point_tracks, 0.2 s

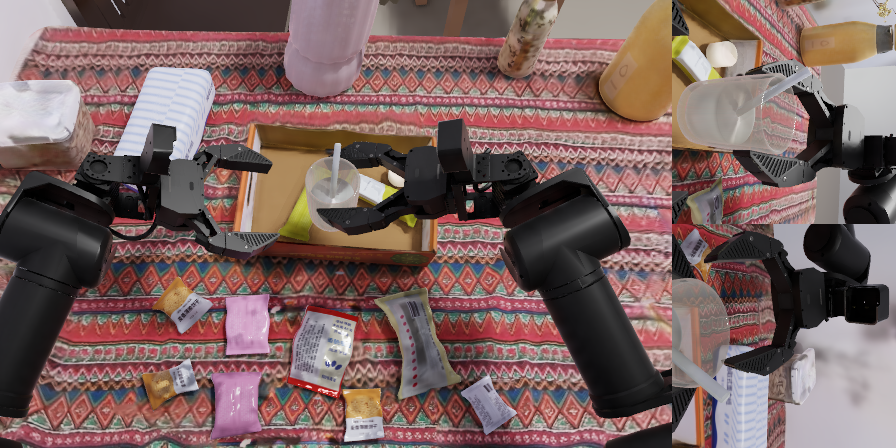R -15 -49 796, -94 4 34, 12 -90 42, 74. L -74 -30 812, 91 5 40, 13 90 -42, 108. Camera 877, 1 -42 -91
0: (409.8, 184.1, 0.755)
1: (321.0, 219.4, 0.776)
2: (329.6, 160.5, 0.816)
10: (199.4, 196.8, 0.763)
11: (288.7, 244.0, 0.785)
12: (280.4, 164.7, 0.838)

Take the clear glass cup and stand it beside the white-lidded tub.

0: (409.8, 184.3, 0.755)
1: (322.9, 206.1, 0.785)
2: (327.9, 172.8, 0.807)
10: (212.7, 197.5, 0.770)
11: (300.9, 244.2, 0.792)
12: (291.7, 165.5, 0.845)
